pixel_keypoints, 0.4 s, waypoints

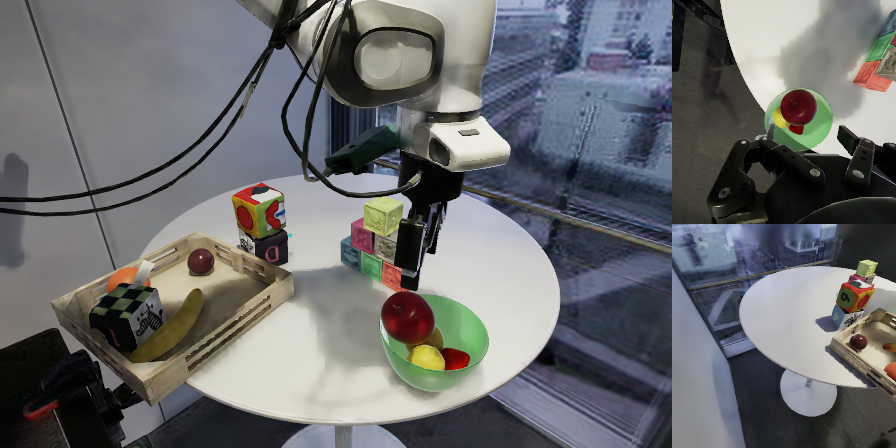R 112 62 526, 0 88 48, 44 -43 79, 88. Camera 483, 0 -88 -48

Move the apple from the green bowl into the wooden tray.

R584535613552671596583622574
